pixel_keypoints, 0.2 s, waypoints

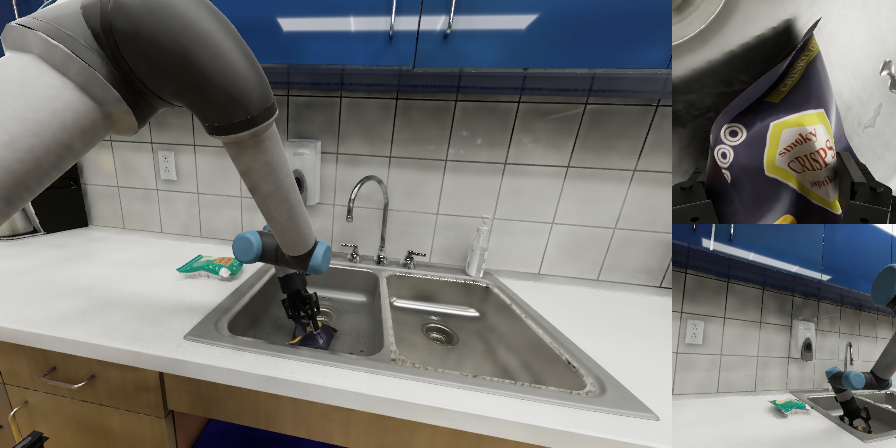R -79 285 646, 32 94 -10, 70 -31 -65, 54. Camera 350, 6 -97 -23

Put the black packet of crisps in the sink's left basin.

R459591500462655509482654491
